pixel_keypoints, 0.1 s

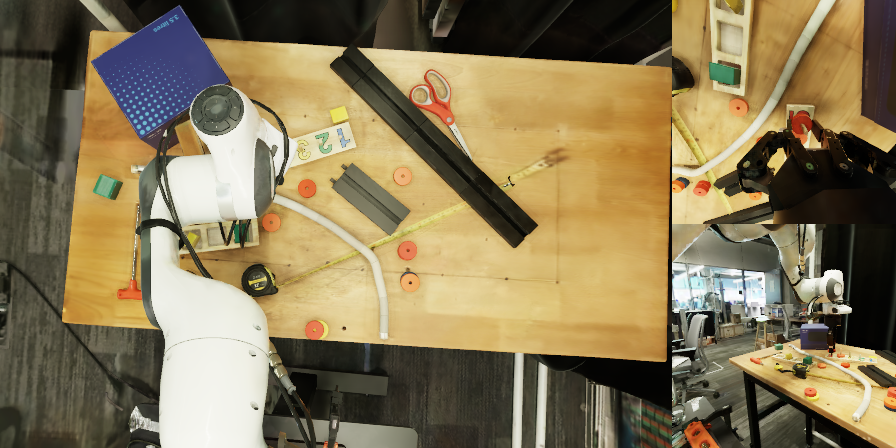R -146 -125 989, 0 6 100, -31 -95 6, 36. Camera 1023, 0 -7 -100

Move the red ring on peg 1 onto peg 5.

R415385508427412508423398506
